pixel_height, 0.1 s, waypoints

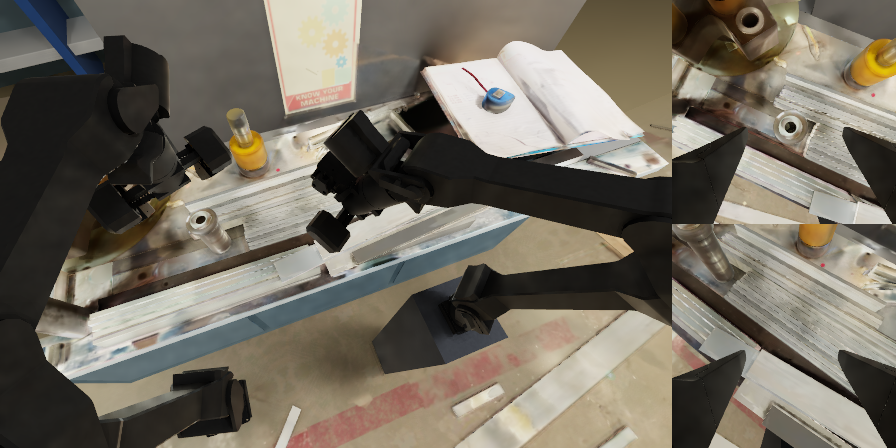R -6 453 287, -46 83 31, 55 -1 84, 86. L -262 380 272, -31 90 32, 72 0 69, 86. Camera 597, 0 87 49, 100 0 0

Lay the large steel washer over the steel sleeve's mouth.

done
